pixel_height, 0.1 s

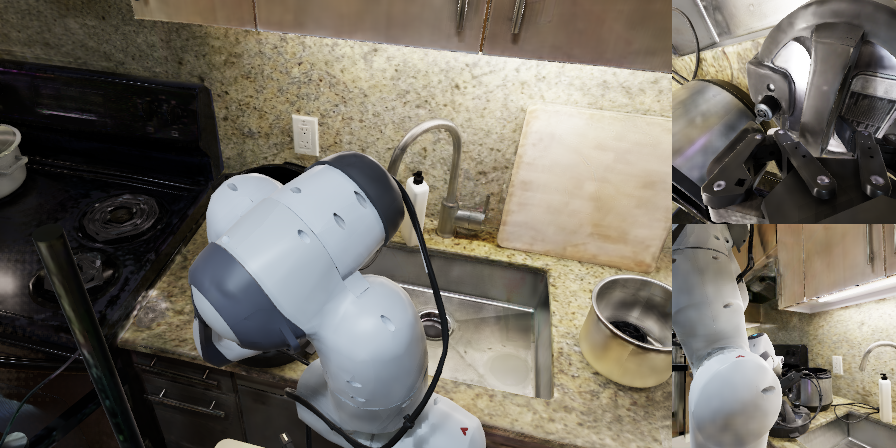R -145 853 817, -7 84 54, -49 44 -75, 52. Camera 1098, 0 62 78, 100 0 0

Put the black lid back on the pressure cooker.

R267298246500499499501
